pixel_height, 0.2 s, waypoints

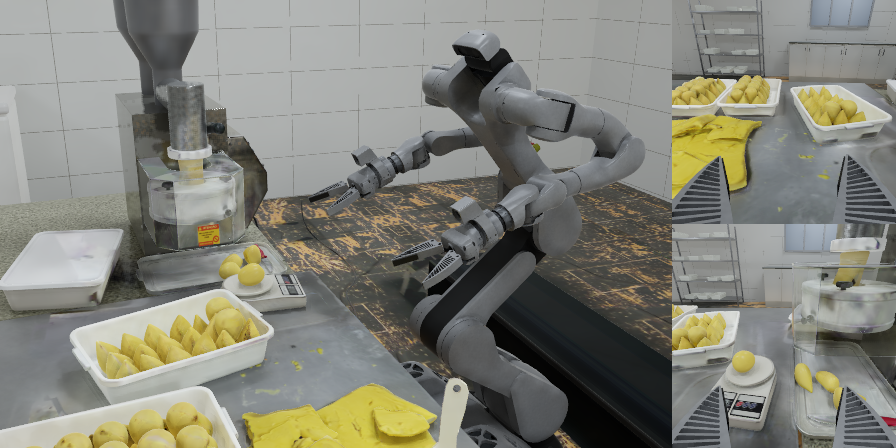R -43 653 1948, -84 37 -39, -41 1 91, 119. L 169 653 1470, -84 35 -40, -43 -1 90, 119. Base. Camera 865, 0 34 94, 100 0 0

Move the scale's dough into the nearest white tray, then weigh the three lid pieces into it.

R321205212 L411272212500500500499 B517510509
